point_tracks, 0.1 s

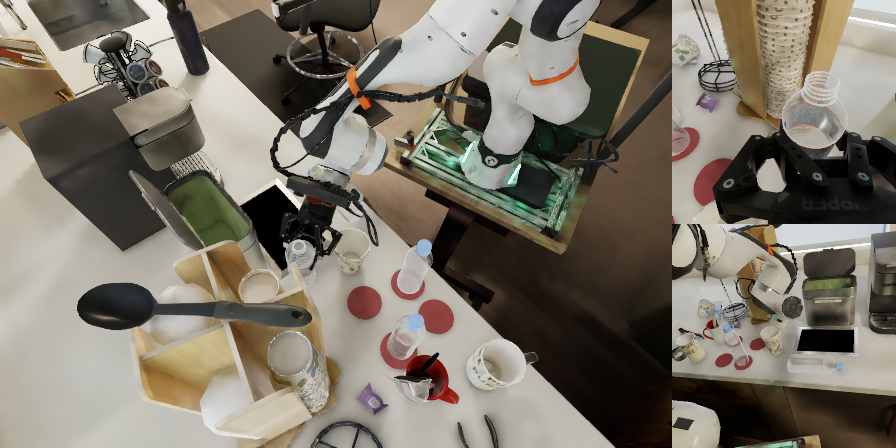R -82 85 837, -34 94 1, -92 -34 18, 60. Camera 923, 0 -52 -85
0: (317.7, 211.8, 0.835)
1: (315.8, 268.2, 0.830)
2: (283.7, 255.6, 0.844)

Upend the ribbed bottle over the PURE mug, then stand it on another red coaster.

0: (318.9, 210.0, 0.828)
1: (309.4, 263.9, 0.826)
2: (293.0, 257.6, 0.834)
